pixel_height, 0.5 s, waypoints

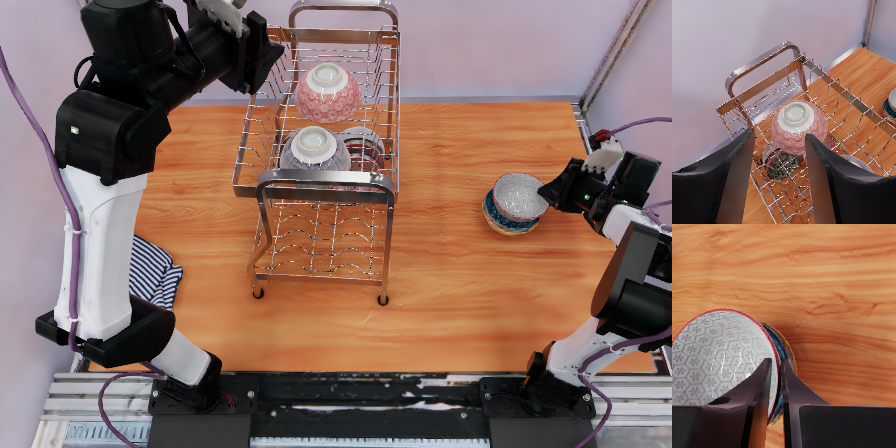R 414 853 582, -29 50 82, 93 35 11, 6. L -102 407 515, 59 12 80, 78 21 -60, 42. Camera 962, -2 86 51, 100 3 0

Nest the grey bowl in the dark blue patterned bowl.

R542195091500499500494 L264038554500500500499
